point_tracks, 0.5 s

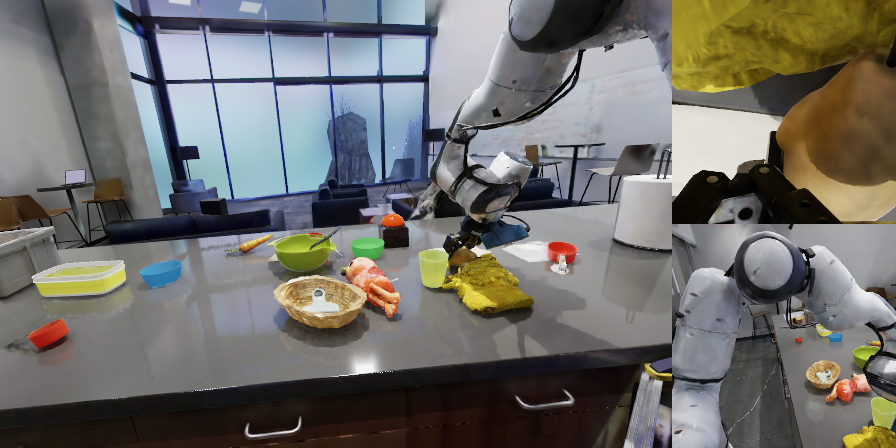R 373 95 894, -12 72 68, -92 17 -35, 60. Camera 387, -7 -96 -26
0: (473.3, 226.9, 0.812)
1: (465.9, 252.0, 0.908)
2: (445.9, 257.4, 0.880)

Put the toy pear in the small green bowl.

0: (474.2, 220.8, 0.804)
1: (461.6, 248.1, 0.892)
2: (451.5, 250.6, 0.878)
